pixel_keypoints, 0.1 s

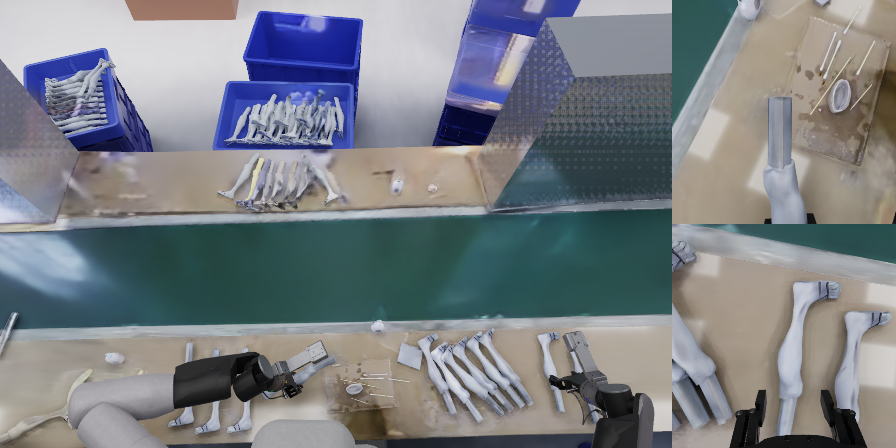R 639 428 1145, 9 16 98, 98 -18 -6, 51. L -113 441 1152, 27 38 89, 45 77 -46, 32. Camera 1309, 1 -49 -87

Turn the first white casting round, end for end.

R749743500716731500739725500 L437737500454737513448731498
